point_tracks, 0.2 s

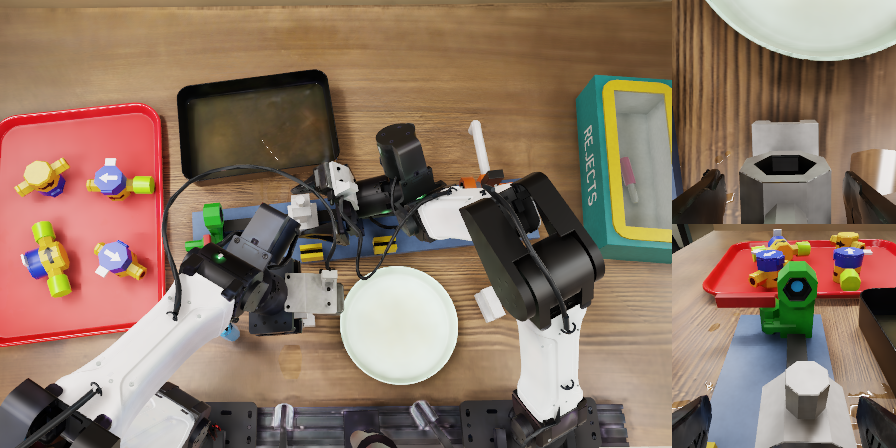R -55 -18 883, -96 20 19, -13 -94 32, 72. L -59 123 841, 34 28 90, 6 95 -32, 56. Camera 906, 0 -31 -95
0: (375.3, 196.5, 0.860)
1: (304.0, 240.0, 0.868)
2: (297.6, 185.7, 0.897)
10: (259.4, 292.4, 0.734)
11: (297.3, 331.9, 0.829)
12: (295.3, 281.2, 0.854)

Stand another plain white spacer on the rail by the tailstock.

0: (377.7, 191.9, 0.856)
1: (305.4, 234.1, 0.867)
2: (300.3, 179.0, 0.895)
10: (259.3, 292.4, 0.734)
11: (297.2, 331.7, 0.829)
12: (295.3, 281.4, 0.853)
